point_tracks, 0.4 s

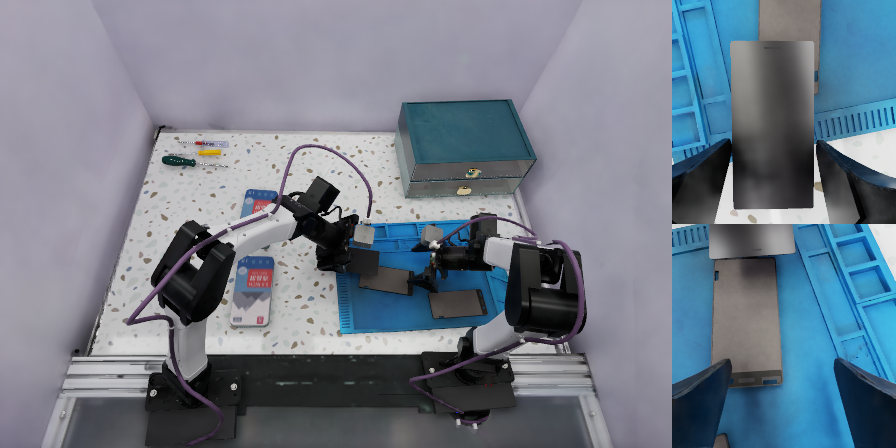R 195 102 1004, -88 4 47, 21 -86 46, 85. L 22 80 978, 68 44 59, -14 86 -49, 67. Camera 957, 2 -52 -86
0: (461.4, 264.9, 0.948)
1: (410.1, 283.6, 0.980)
2: (415.1, 246.0, 1.028)
10: (310.5, 235.6, 0.907)
11: (342.8, 272.4, 0.957)
12: (347.2, 240.6, 1.000)

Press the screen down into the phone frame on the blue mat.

0: (460.8, 274.2, 0.947)
1: (409.2, 293.2, 0.969)
2: (413.3, 255.5, 1.024)
10: (314.7, 239.7, 0.915)
11: (346.3, 275.7, 0.963)
12: (350.7, 249.0, 1.002)
